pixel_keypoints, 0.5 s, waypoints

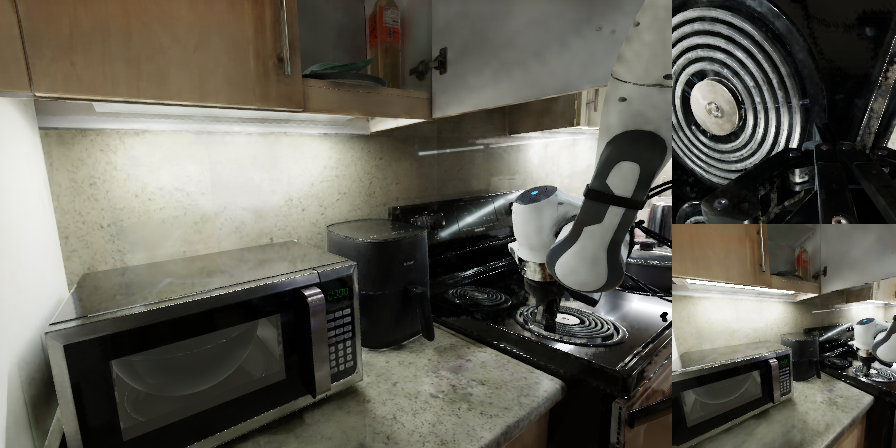R 487 234 739, 35 85 40, -66 53 -53, 0. Camera 455, -5 -99 -15

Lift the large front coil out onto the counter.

R708600502714656502711665502
